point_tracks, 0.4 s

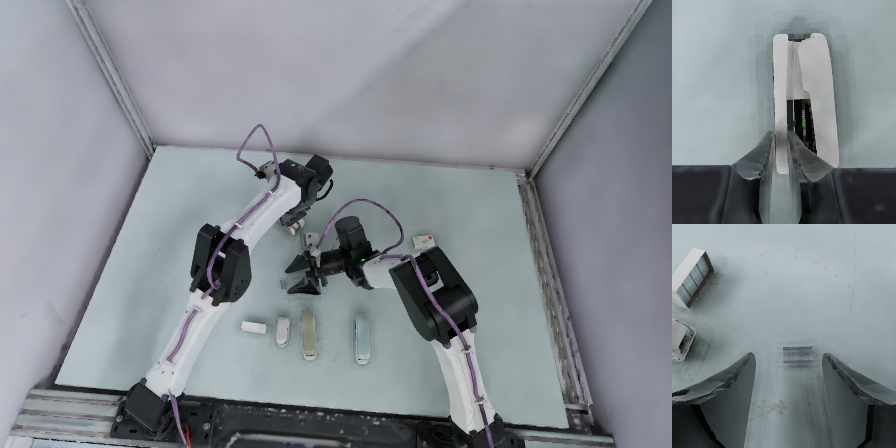R -111 135 983, -97 24 7, -17 -83 53, 50. L -135 -11 1071, -45 13 88, 71 -54 45, 9. Camera 938, 2 -54 -84
0: (338.2, 268.0, 0.974)
1: (291.7, 293.0, 0.964)
2: (288.5, 267.0, 1.001)
10: (301.9, 212.8, 0.965)
11: (288.9, 216.9, 1.077)
12: (280.5, 222.8, 1.064)

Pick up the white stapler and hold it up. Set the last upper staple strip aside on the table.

0: (338.8, 267.7, 0.974)
1: (292.3, 292.7, 0.963)
2: (289.0, 266.2, 1.000)
10: (302.7, 213.1, 0.968)
11: (288.3, 218.2, 1.078)
12: (282.5, 222.3, 1.069)
